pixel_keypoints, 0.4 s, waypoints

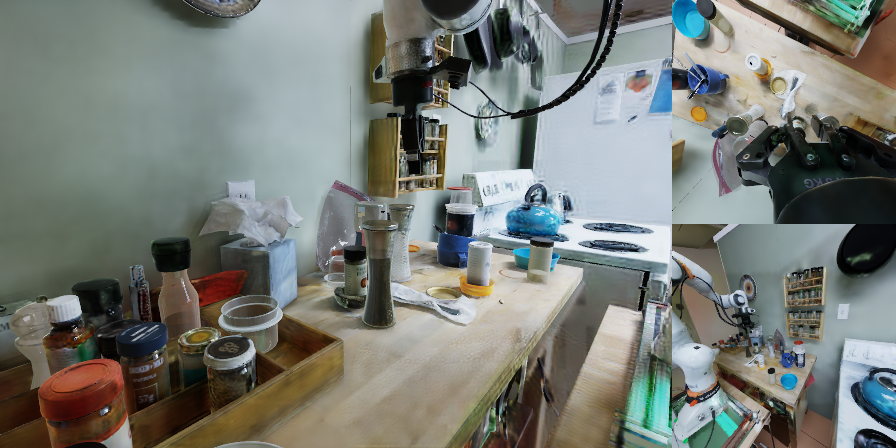R 154 -108 657, 10 97 20, -35 22 -91, 38. Camera 301, 0 -98 -19

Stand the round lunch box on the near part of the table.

R535341381532446399538452395
